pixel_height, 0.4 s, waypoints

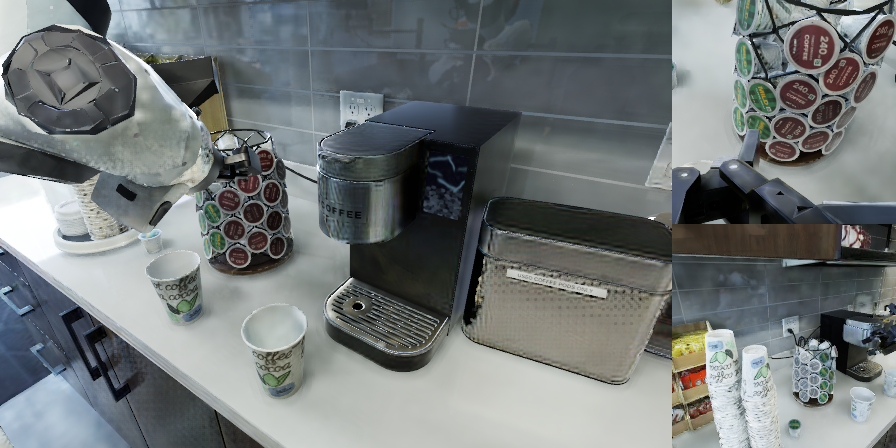R -188 210 528, -8 53 84, 98 -11 16, 88. Camera 474, -1 48 88, 100 2 0

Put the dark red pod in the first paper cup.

R207167272524517514501
